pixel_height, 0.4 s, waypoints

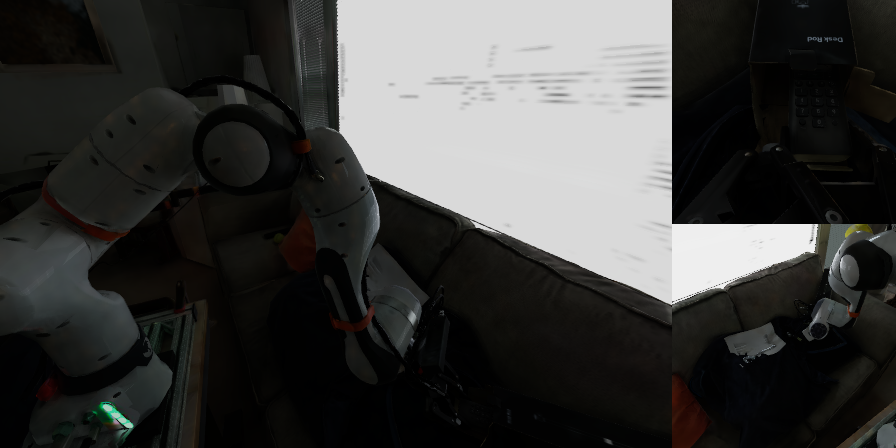R 262 626 331, 73 58 -36, -43 -2 -90, 52. Camera 969, -1 46 89, 100 2 0

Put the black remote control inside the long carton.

R464419340500500499460
